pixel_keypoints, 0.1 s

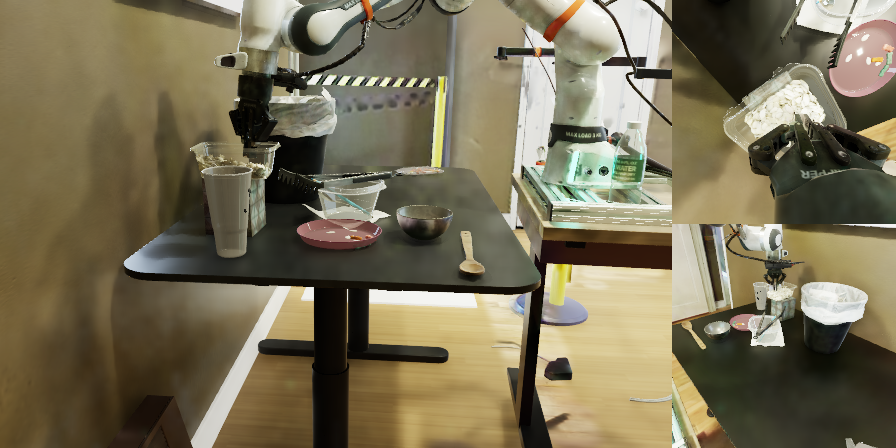R -190 -158 1329, -13 96 23, 76 25 -61, 11. Camera 388, 0 -96 -27

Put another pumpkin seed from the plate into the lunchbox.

R419307501409388499415390504
